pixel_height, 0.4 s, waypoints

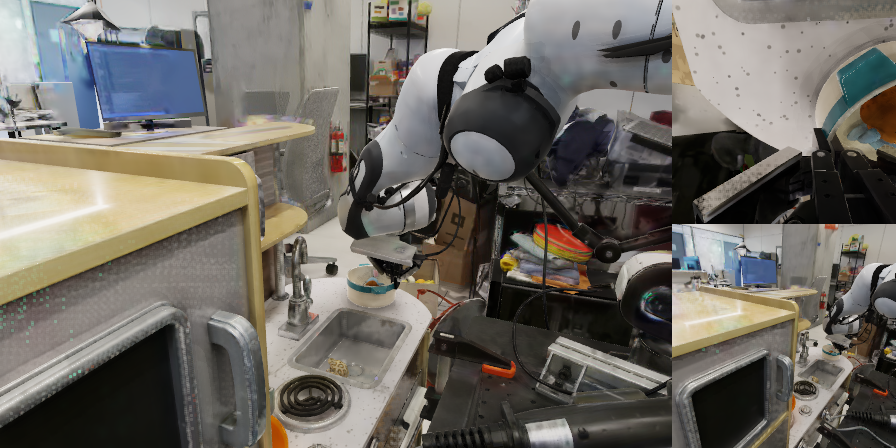R 140 462 979, 9 96 27, -89 -5 45, 5. Camera 515, 0 31 95, 100 0 0

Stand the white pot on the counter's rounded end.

R393284053499502501529
